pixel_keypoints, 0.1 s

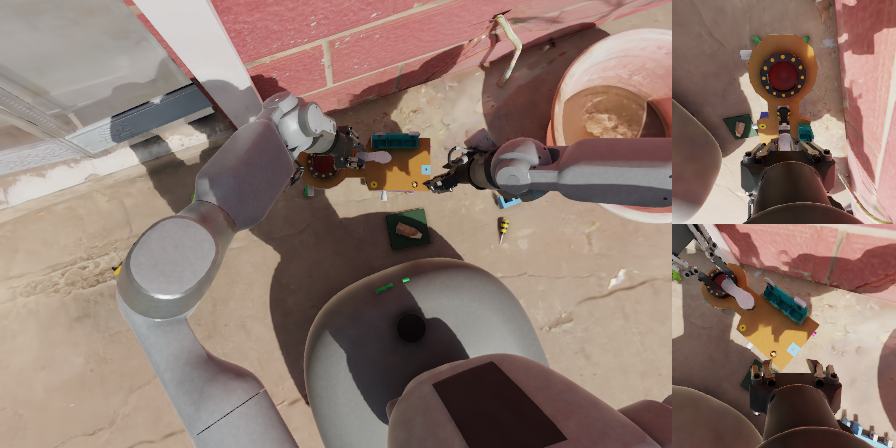R 241 -118 988, -27 -7 96, 76 -62 17, 66. L 66 -158 958, 50 6 86, 3 -100 6, 22. Camera 1142, 0 -5 -100

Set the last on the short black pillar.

R626424500585445499612411501 L499383500525394499524406501
